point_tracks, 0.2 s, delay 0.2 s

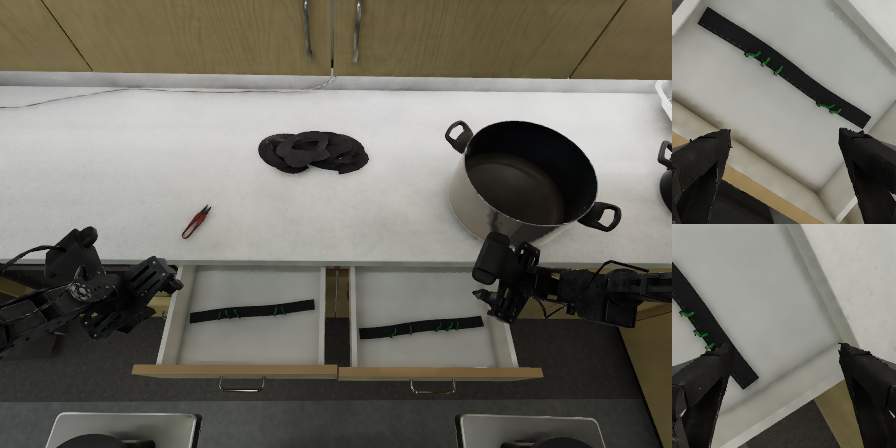R 309 116 708, -21 9 97, 46 -87 18, 61. L -314 135 617, 6 15 99, 73 -68 6, 62. Camera 766, 1 -46 -89
0: (527.3, 284.0, 0.591)
1: (476.2, 296.8, 0.701)
2: (491.0, 262.2, 0.715)
10: (117.7, 303.1, 0.499)
11: (180.5, 282.4, 0.620)
12: (146.4, 313.9, 0.615)

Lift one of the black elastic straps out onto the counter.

0: (521.4, 287.6, 0.639)
1: (478.0, 306.5, 0.742)
2: (483.9, 274.1, 0.764)
10: (127.9, 296.3, 0.536)
11: (183.1, 281.9, 0.658)
12: (157.0, 315.0, 0.646)
